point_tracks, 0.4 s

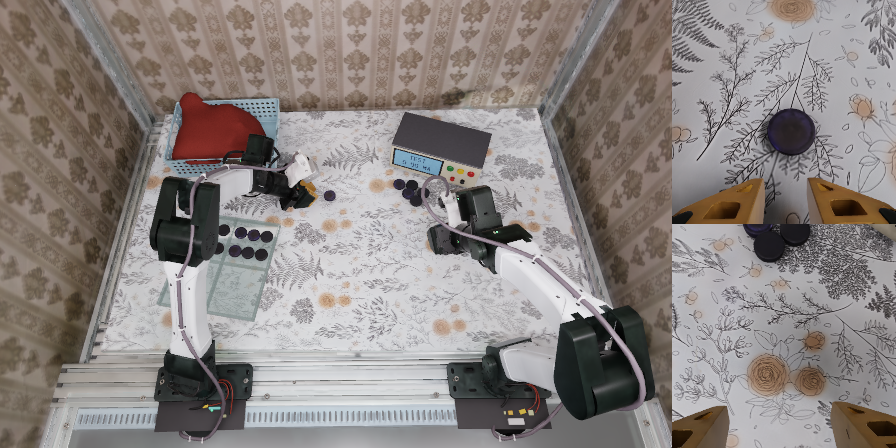R 250 22 959, -11 -5 99, 96 -25 10, 50. L -60 -78 1099, 77 14 63, 28 80 -53, 21. Camera 944, -4 -49 -87
0: (470.8, 238.6, 0.840)
1: (433.2, 237.8, 0.956)
2: (462.6, 229.9, 0.963)
10: (272.4, 184.0, 1.024)
11: (314.7, 199.7, 1.088)
12: (310.6, 187.4, 1.110)

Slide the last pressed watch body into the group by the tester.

0: (470.8, 238.5, 0.840)
1: (433.1, 237.7, 0.956)
2: (462.7, 229.8, 0.962)
10: (275.4, 187.6, 1.039)
11: (319.1, 202.4, 1.095)
12: (316.0, 189.3, 1.116)
